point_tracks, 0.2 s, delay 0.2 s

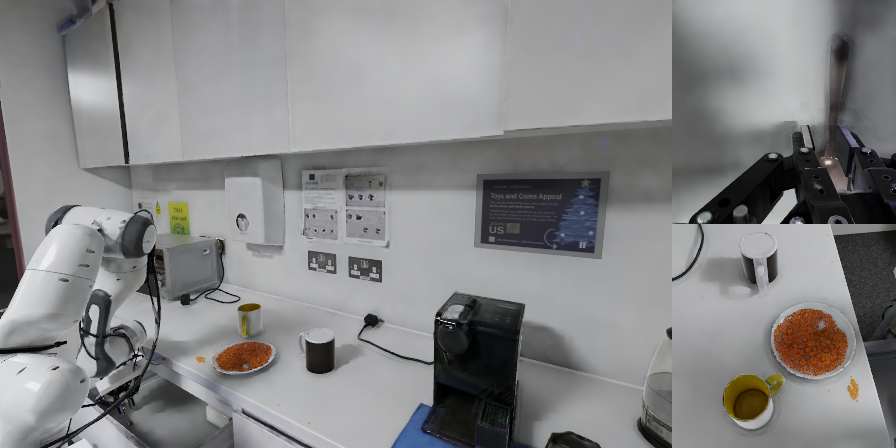R -682 596 1074, 10 95 28, -66 28 -70, 24. Camera 552, -2 -99 -14
0: (115.6, 376.9, 1.040)
1: (133.6, 402.9, 1.089)
2: (118.8, 411.9, 1.058)

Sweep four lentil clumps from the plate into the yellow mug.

0: (115.6, 376.8, 1.039)
1: (133.8, 402.9, 1.088)
2: (119.0, 411.9, 1.057)
